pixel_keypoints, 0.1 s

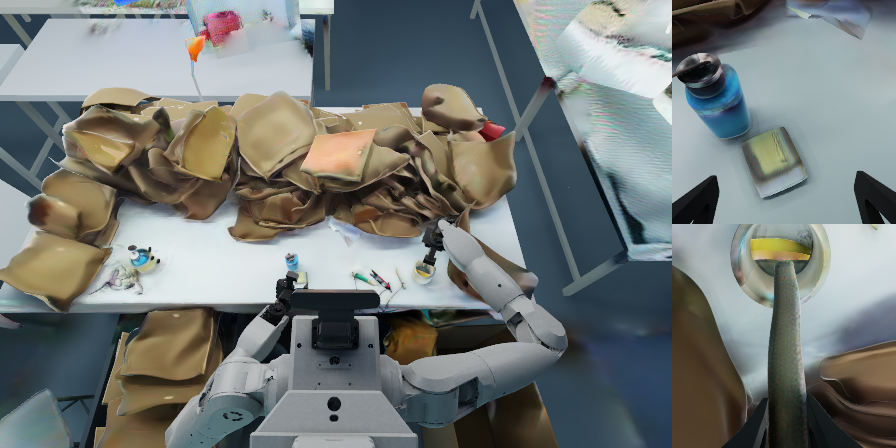R 391 86 1444, 9 33 94, -91 -35 21, 22. L -156 237 1456, 26 -40 88, 95 28 -15, 80. Camera 1497, 0 -50 -86

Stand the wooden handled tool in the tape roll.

R600527515599542514592538512 L450613500474594499449581501
